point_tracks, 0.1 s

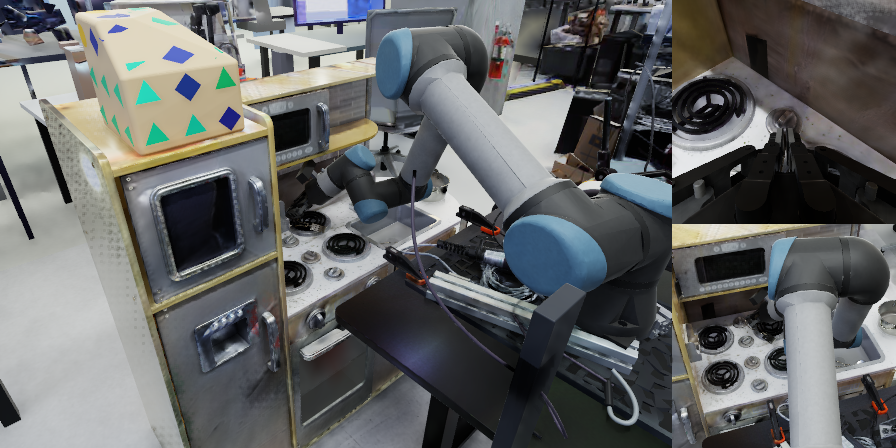R -138 -28 1281, -72 49 49, 18 -56 81, 4. Camera 703, 0 -85 -52
0: (317.1, 192.2, 1.221)
1: (286.7, 216.4, 1.271)
2: (288.9, 212.0, 1.290)

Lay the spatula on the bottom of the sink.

0: (325.8, 193.1, 1.214)
1: (295.0, 217.4, 1.264)
2: (296.7, 213.5, 1.281)
